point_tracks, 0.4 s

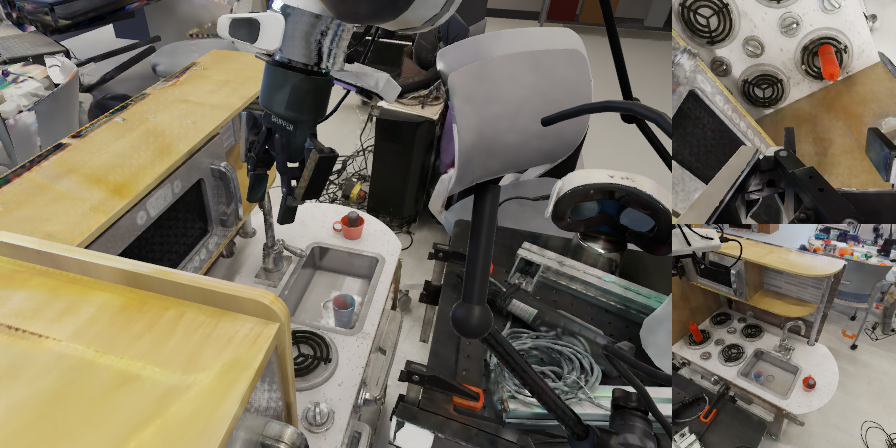R -75 -21 563, -23 89 40, 67 44 -59, 56. Camera 698, 0 -81 -59
0: (292.0, 105.6, 0.514)
1: (253.6, 193.1, 0.585)
2: (292.1, 220.6, 0.540)

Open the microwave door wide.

0: (303.4, 97.9, 0.578)
1: (256.6, 169.7, 0.648)
2: (272.0, 196.0, 0.595)
